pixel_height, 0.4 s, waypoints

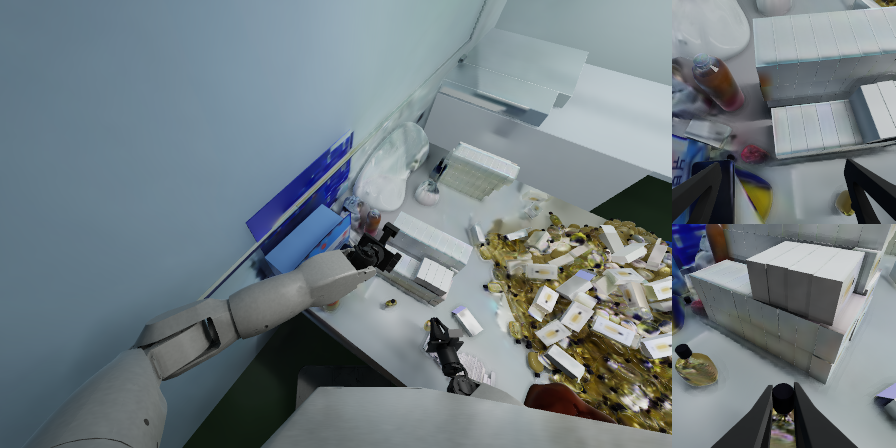R 354 881 146, -3 34 94, 100 3 2, 15. L 166 727 352, 45 71 53, 76 0 -65, 90. Base. Camera 999, 1 85 53, 100 -1 0

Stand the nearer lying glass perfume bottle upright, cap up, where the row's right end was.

R419318097525502503485 L383249272500500500500 B500500500
